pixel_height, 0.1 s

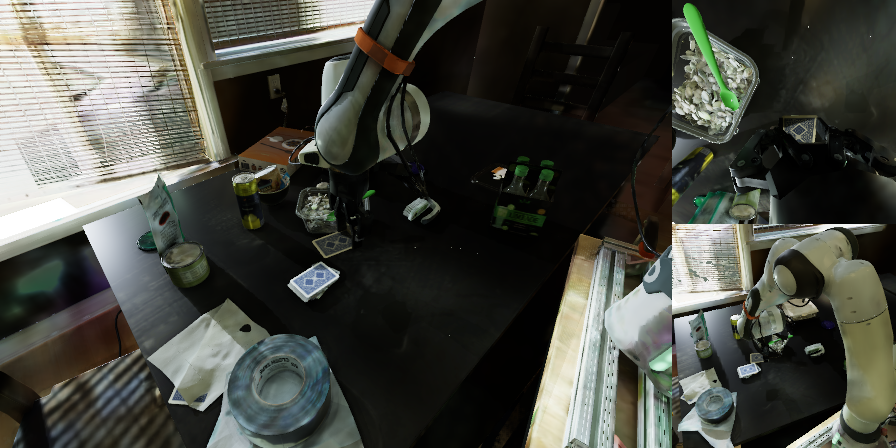R 15 440 540, 0 100 -1, 47 -1 -88, 62. Camera 530, -2 60 80, 100 3 0

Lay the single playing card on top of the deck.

R336250067501499500490
